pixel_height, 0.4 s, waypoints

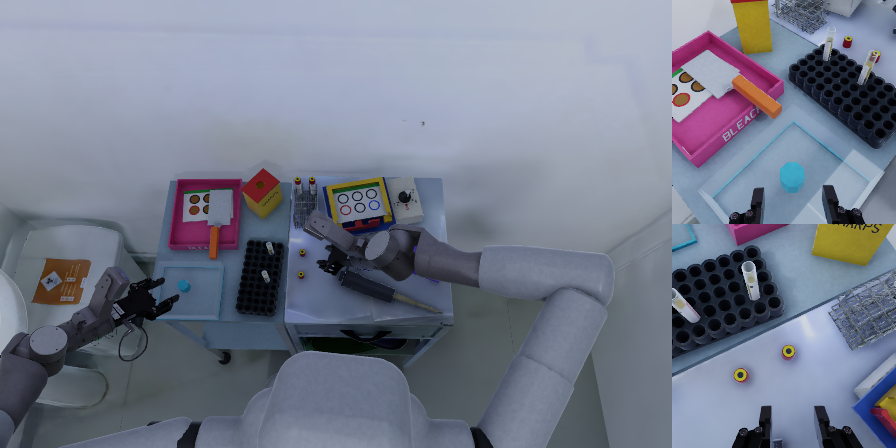R -23 1056 382, -51 82 28, 47 -1 88, 33. L -380 1032 291, 58 57 57, 70 0 -72, 47. Camera 1134, 0 92 40, 100 0 0

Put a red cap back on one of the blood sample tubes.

R313250071507504515499 L166291101500500500501
